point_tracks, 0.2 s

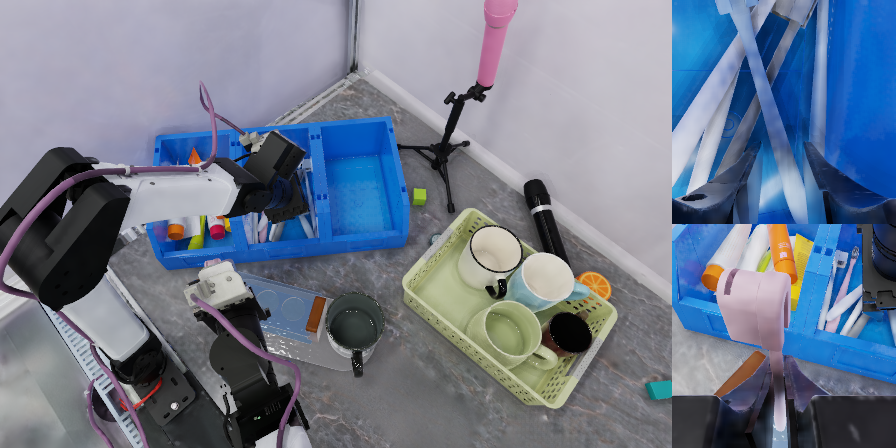R -167 80 669, -36 -77 53, 93 -35 13, 6. L -76 -29 852, 18 -7 98, 93 -31 -20, 23. Camera 767, 0 -46 -89
0: (248.2, 346.6, 0.605)
1: (220.5, 278.8, 0.667)
2: (236.6, 272.7, 0.671)
10: (278.6, 211.5, 0.734)
11: (307.7, 205.7, 0.848)
12: (287.7, 212.6, 0.856)

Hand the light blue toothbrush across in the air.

0: (246.2, 346.9, 0.603)
1: (220.4, 277.9, 0.665)
2: (232.8, 273.2, 0.667)
10: (278.7, 211.4, 0.734)
11: (302.4, 207.5, 0.850)
12: (293.1, 210.7, 0.854)
